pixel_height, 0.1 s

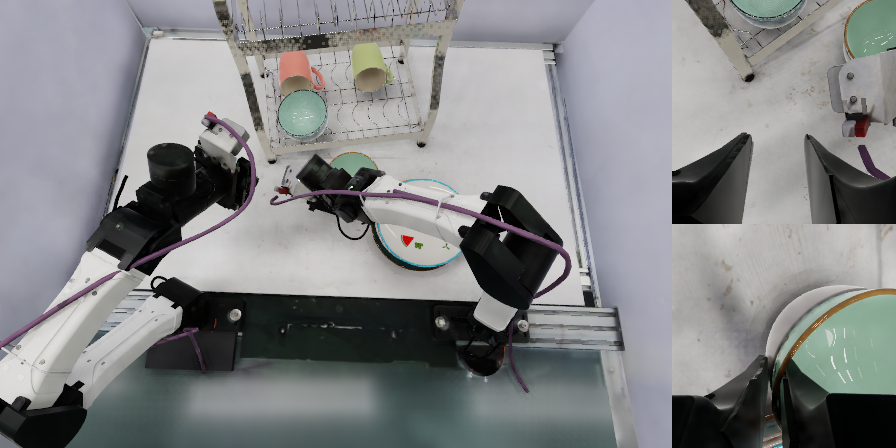R 12 776 304, -20 88 42, 31 -35 88, 10. L -173 623 294, 44 52 74, 86 0 -51, 41. Camera 827, 0 95 30, 100 0 0

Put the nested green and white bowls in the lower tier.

R344189109500500501490 L245174204500500500501
